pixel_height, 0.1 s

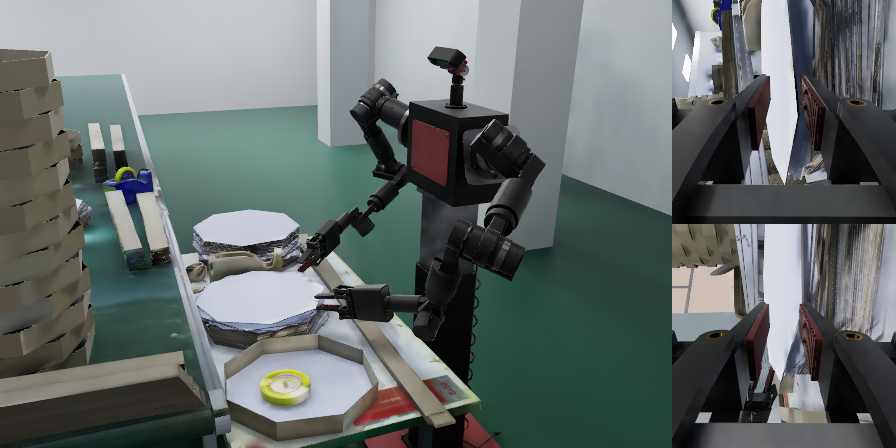R -110 819 1861, -47 20 -86, 8 98 18, 25. L -40 817 1595, -81 25 54, 20 97 -15, 25. Camera 921, 0 34 94, 100 0 0

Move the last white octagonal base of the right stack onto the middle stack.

R308257115495501501516 L331300118505499506516
